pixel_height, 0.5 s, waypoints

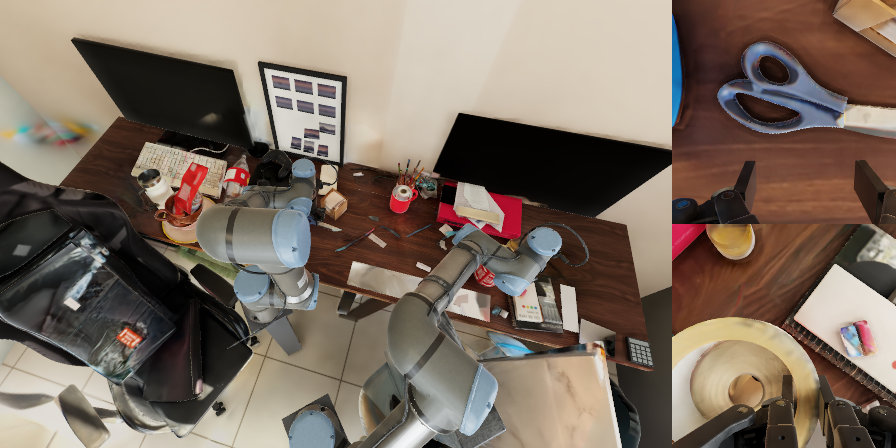R 606 1054 426, 21 97 12, 49 0 -87, 18. L -111 1140 673, -1 100 -7, 97 0 -22, 67. Camera 1194, 0 86 50, 100 0 0

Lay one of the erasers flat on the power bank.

R511272133499500500523 L309222053500500500499
